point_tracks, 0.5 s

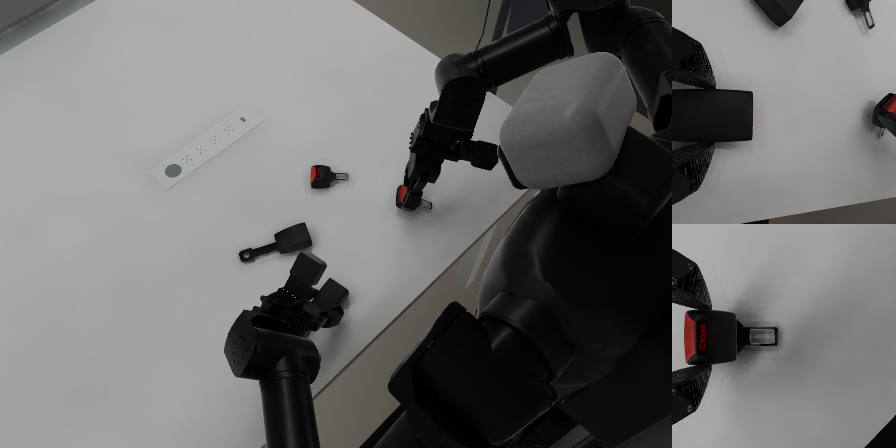R 154 -62 1418, -19 48 86, -11 86 -50, 50. L -18 155 1300, 41 -6 91, 79 52 -32, 49. Camera 1216, 0 -52 -85
0: (422.4, 165.6, 1.315)
1: (406.8, 182.7, 1.436)
2: (404.9, 209.4, 1.401)
10: (299.5, 311.8, 1.191)
11: (340.4, 310.3, 1.289)
12: (313.6, 291.5, 1.311)

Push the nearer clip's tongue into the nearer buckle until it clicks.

0: (411.4, 173.7, 1.300)
1: (399.7, 197.5, 1.412)
2: (395.4, 208.2, 1.398)
10: (301.8, 311.2, 1.183)
11: (332.1, 301.8, 1.290)
12: (322.0, 295.7, 1.298)
